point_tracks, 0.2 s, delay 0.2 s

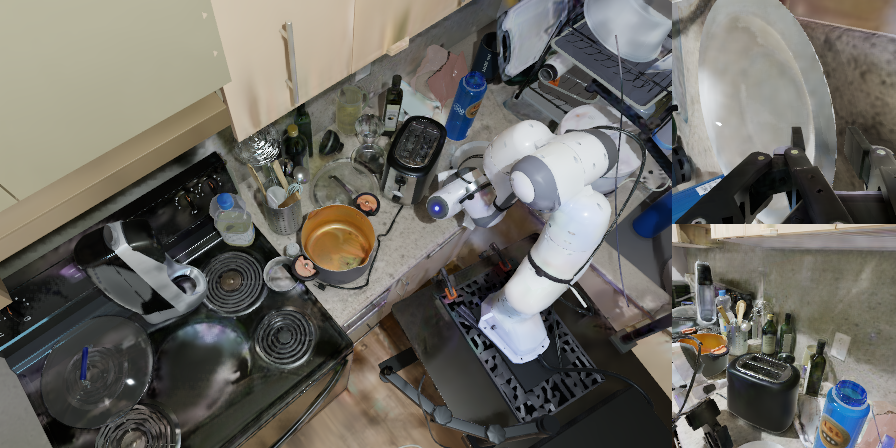R 459 -121 1599, 52 -22 83, -43 77 47, 36. Camera 1344, 1 -46 -89
0: (459.6, 194.5, 1.499)
1: (474.5, 182.1, 1.586)
2: (465.4, 195.3, 1.612)

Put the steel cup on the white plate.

0: (460.4, 193.7, 1.496)
1: (475.3, 181.8, 1.583)
2: (466.0, 194.9, 1.609)
